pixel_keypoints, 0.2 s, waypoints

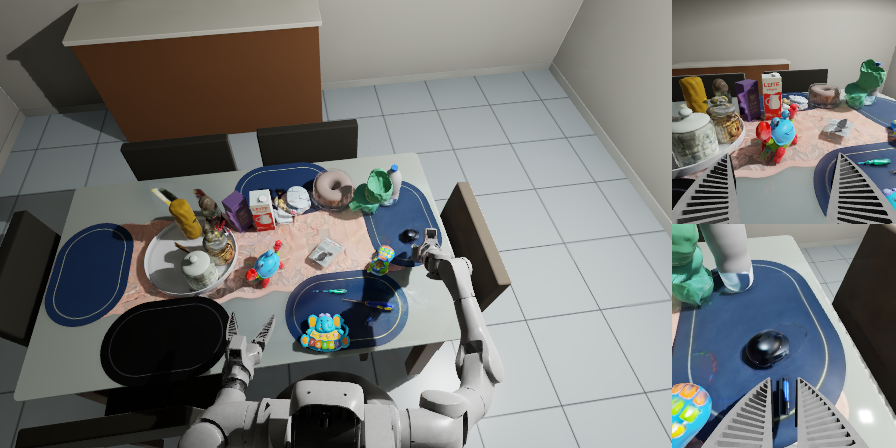R 327 91 1527, 4 -10 99, 100 5 -4, 27. L -262 293 1236, 4 -58 82, 100 4 -2, 119. Camera 1380, -1 -56 -83

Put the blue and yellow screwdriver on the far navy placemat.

R589541498576532498591534498 L409685500439639500397636500
